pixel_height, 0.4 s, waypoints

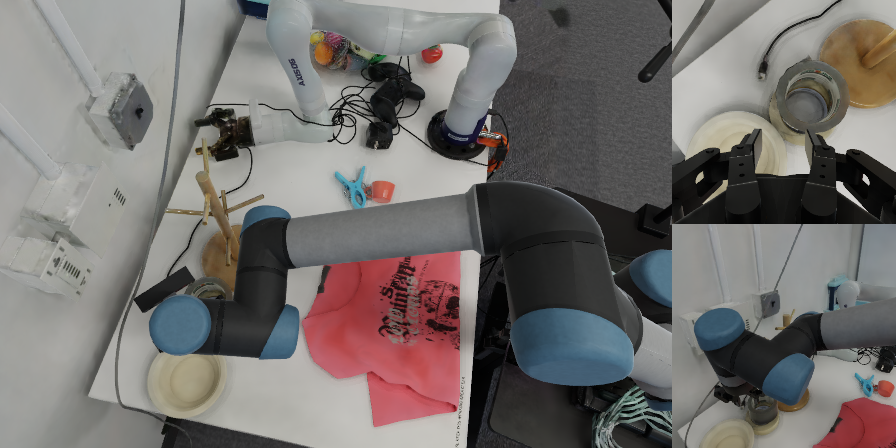R -261 871 237, -21 94 26, 79 1 61, 40. Camera 1026, 0 89 45, 100 0 0

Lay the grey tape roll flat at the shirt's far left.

R191316076501500500499
